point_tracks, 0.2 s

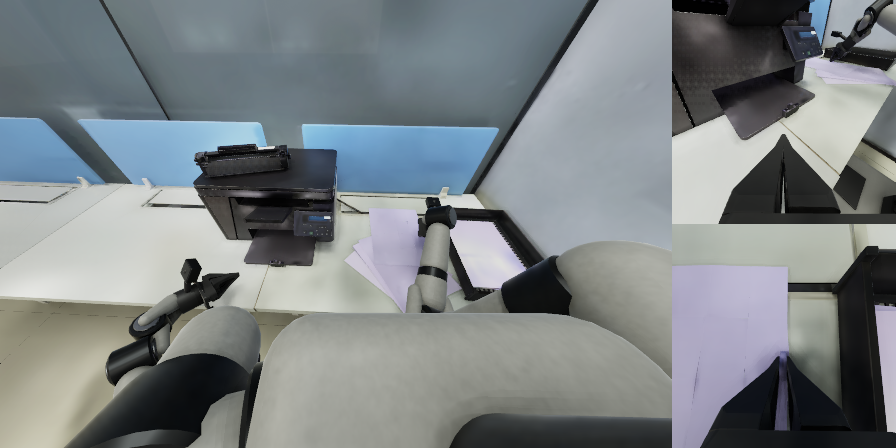R 346 26 747, 3 16 99, 100 4 -4, 8. L -293 151 546, 67 -31 67, 72 49 -49, 0. Base. Camera 564, 0 -70 -71
0: (438.2, 225.9, 0.628)
1: (419.4, 230.4, 0.747)
2: (426.7, 230.7, 0.746)
10: (185.2, 300.2, 0.465)
11: (236.9, 278.2, 0.541)
12: (233.7, 273.9, 0.551)
base: (0.000, 0.000, 0.000)

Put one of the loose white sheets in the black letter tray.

0: (441.5, 222.1, 0.612)
1: (422.4, 227.8, 0.730)
2: (427.6, 228.1, 0.730)
10: (185.3, 300.3, 0.465)
11: (236.9, 278.2, 0.541)
12: (233.7, 273.9, 0.551)
